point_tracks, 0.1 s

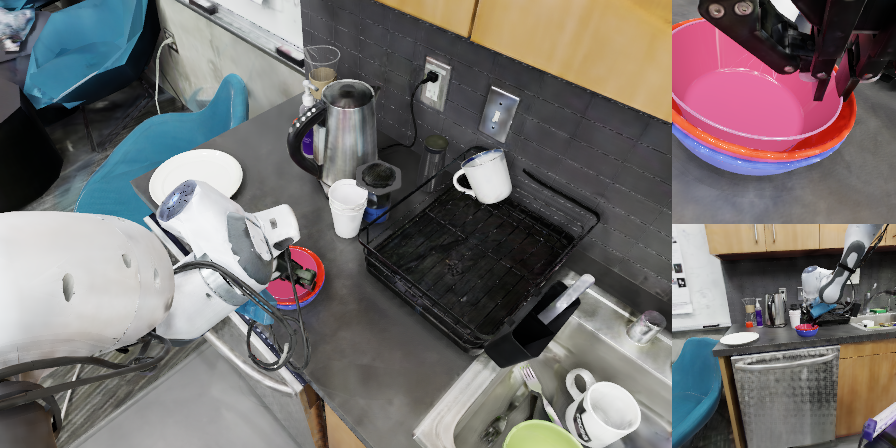R -55 114 849, 45 44 78, 80 19 -57, 13. Camera 910, -1 -65 -76
0: (271.9, 260.1, 0.756)
1: (300.6, 281.3, 0.859)
2: (313.9, 285.9, 0.840)

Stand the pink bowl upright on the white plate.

0: (273.3, 255.8, 0.741)
1: (302.9, 278.1, 0.843)
2: (311.3, 281.2, 0.832)
